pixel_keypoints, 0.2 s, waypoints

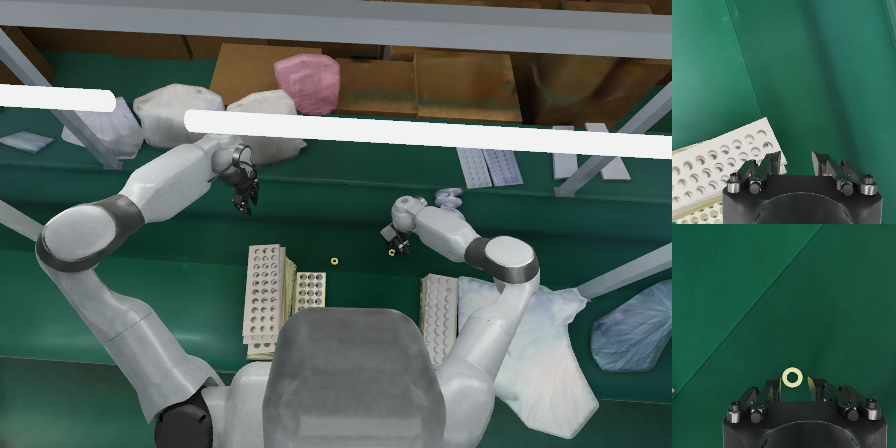R 207 97 1357, 0 43 90, -63 -70 33, 33. L -248 -46 1098, -1 43 90, 36 -84 41, 37. Camera 1280, 1 -43 -90

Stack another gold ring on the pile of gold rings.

R561522504560547505552534503 L408445500422463502412491498
